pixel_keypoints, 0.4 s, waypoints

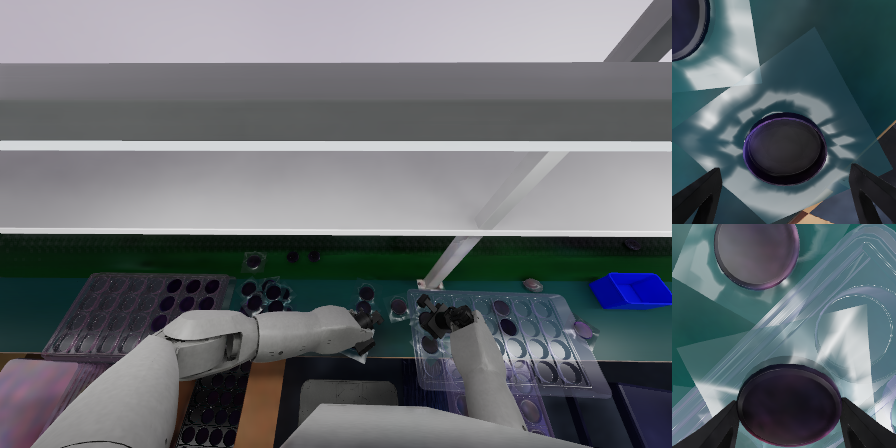R 353 370 905, -20 37 91, 72 -57 39, 62. L 74 421 880, 2 57 82, 55 68 -48, 80. Base. Camera 1012, -1 -56 -83

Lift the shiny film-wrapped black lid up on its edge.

R611644500586654503597634497 L522658512528687509511647513 B500500500
